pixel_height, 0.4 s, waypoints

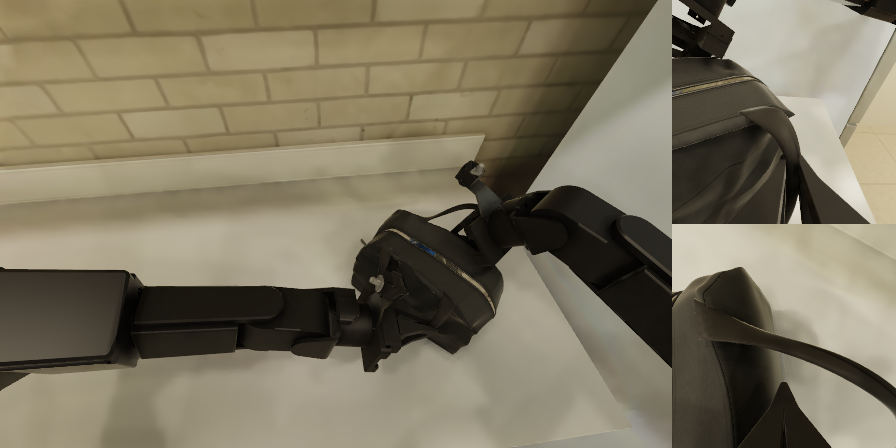R 204 414 308, -38 81 45, 76 -1 65, 0. L 129 424 153, 97 25 4, 7 -12 -99, 8. Base. Camera 569, 0 78 63, 100 0 0

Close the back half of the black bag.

R454236158500498500501 L428326144501500501492 B500500500
